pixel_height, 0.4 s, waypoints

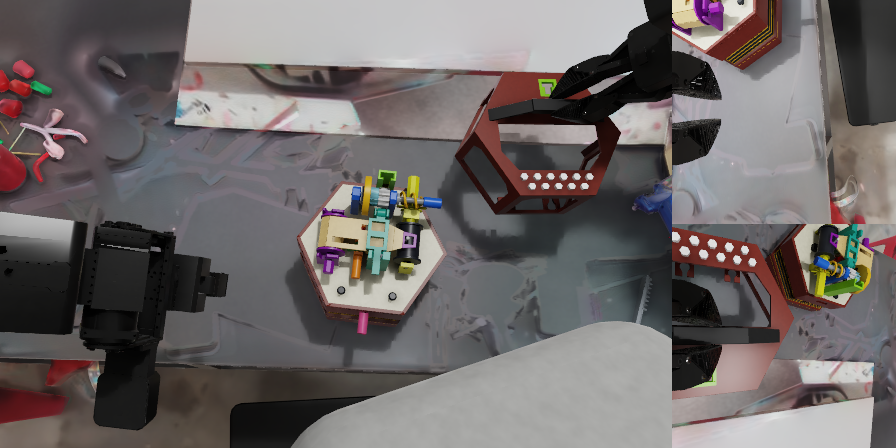R 307 692 400, -59 81 2, -4 -5 100, 18. L -165 690 151, 4 98 20, -99 1 12, 18. Camera 914, 0 95 31, 100 0 0

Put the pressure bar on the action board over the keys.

R594075342497523520482 L203282224500500500499
